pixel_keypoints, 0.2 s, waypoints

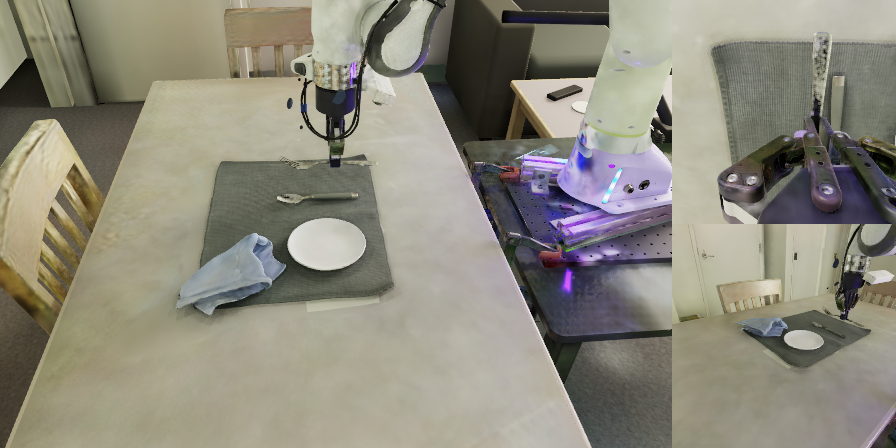R -2 -129 1133, -1 78 63, 6 63 -78, 10. Camera 689, 0 -77 -63

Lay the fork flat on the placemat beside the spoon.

R488340530488413525489420532
